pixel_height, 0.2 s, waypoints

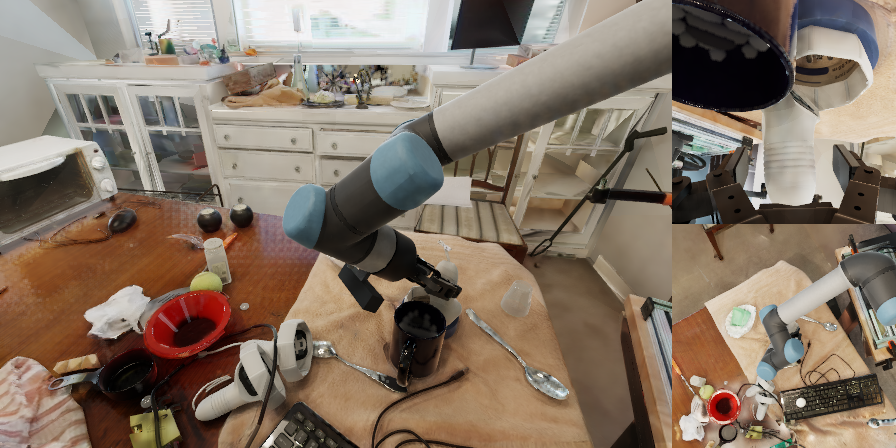R 176 375 431, 75 60 26, -39 9 92, 62. Camera 502, 0 52 85, 100 1 0

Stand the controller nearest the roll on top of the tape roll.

R430268159500500500501
